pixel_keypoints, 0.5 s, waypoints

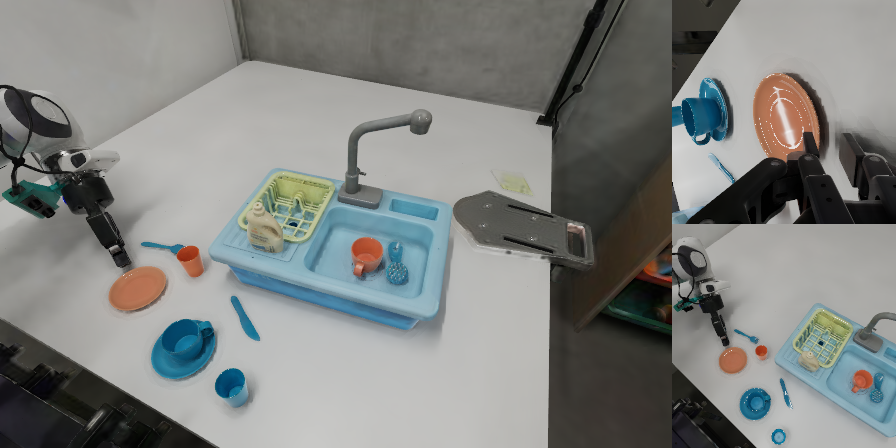R -416 70 672, 46 89 1, -38 18 91, 24. Camera 545, 0 -71 -70

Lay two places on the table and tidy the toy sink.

R221379335255471344260478344
